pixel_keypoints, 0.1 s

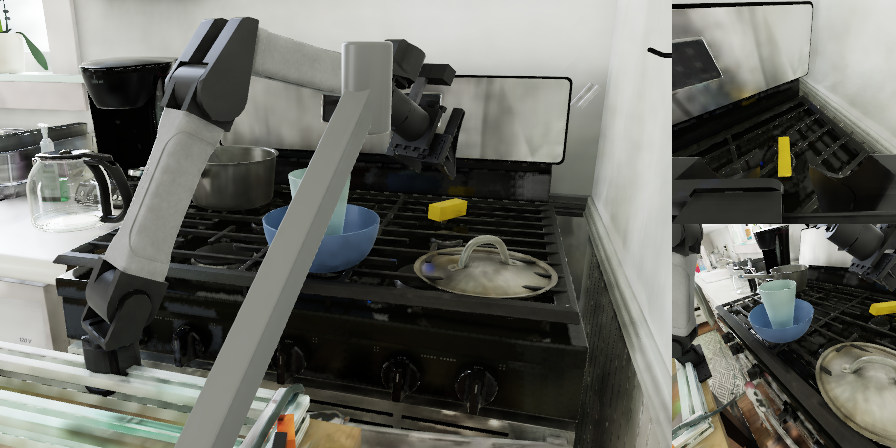R 172 -94 1023, 64 31 70, 67 22 -71, 74. Camera 346, 0 -95 -30

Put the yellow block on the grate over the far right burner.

R557372495576407496618418496
